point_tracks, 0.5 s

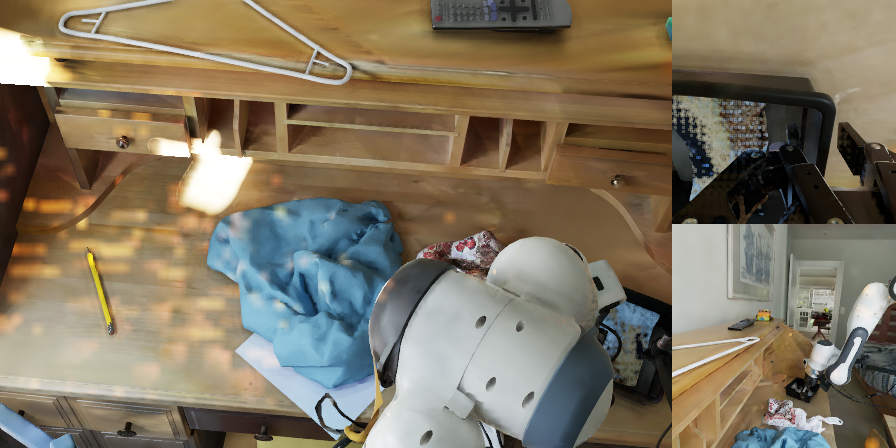R 348 178 1460, 24 38 89, -89 -29 36, 31. Camera 1352, 0 -56 -83
0: (558.9, 316.6, 1.353)
1: (577.1, 344.5, 1.451)
2: (545.3, 333.6, 1.469)

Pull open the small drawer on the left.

0: (549.2, 293.1, 1.313)
1: (568.6, 323.2, 1.412)
2: (536.3, 312.4, 1.430)
